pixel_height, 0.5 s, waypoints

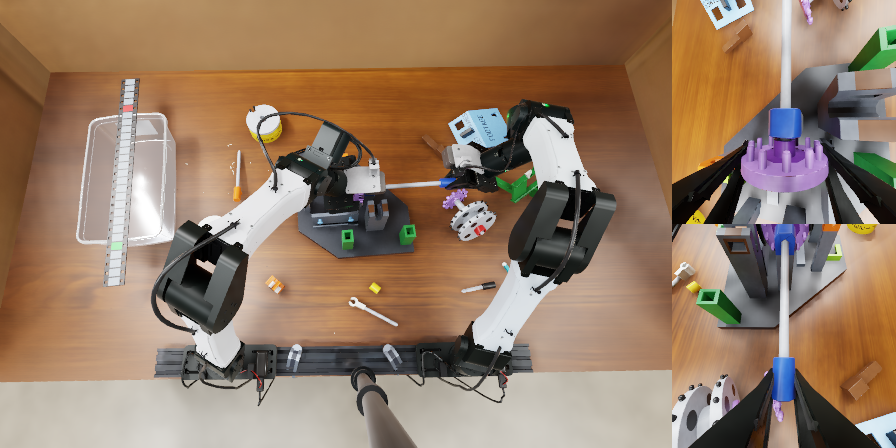R 255 794 353, -62 79 -6, -7 3 100, 20. L 39 794 337, 48 85 22, 8 21 -97, 72. Camera 894, -1 95 30, 100 1 0

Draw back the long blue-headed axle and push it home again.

R445182102501500504495 L356189099500500500459
